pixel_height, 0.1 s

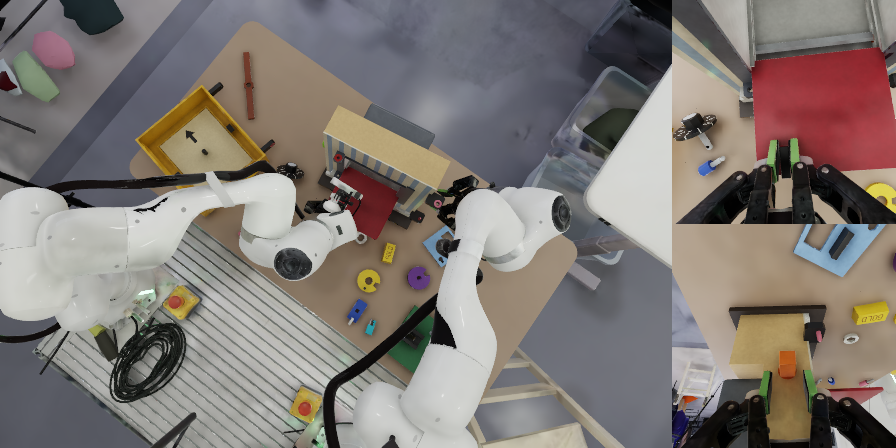R 257 1107 212, -46 85 24, -46 0 -89, 32. L -1 1114 194, 24 86 46, 88 0 -47, 10. Camera 1267, 0 99 14, 100 0 0

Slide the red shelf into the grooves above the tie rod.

R439201160 L340205153501500499490
